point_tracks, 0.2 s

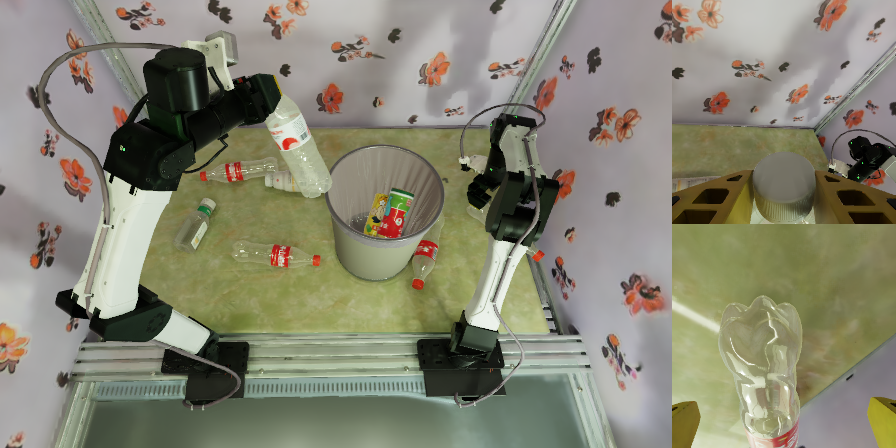R 434 -81 1035, 16 57 80, 76 -59 26, 90. L -118 -228 617, 47 -59 66, 83 3 -56, 29. Camera 942, 0 -51 -86
0: (498.9, 165.3, 0.938)
1: (477.8, 206.5, 1.020)
2: (503.2, 184.3, 1.049)
10: (216.0, 116.0, 0.538)
11: (276.1, 85.1, 0.603)
12: (254.8, 90.3, 0.631)

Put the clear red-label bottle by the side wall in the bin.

0: (498.5, 166.8, 0.933)
1: (476.3, 209.8, 1.007)
2: (500.2, 188.5, 1.045)
10: (214.7, 116.3, 0.536)
11: (273.8, 85.5, 0.603)
12: (254.9, 90.2, 0.628)
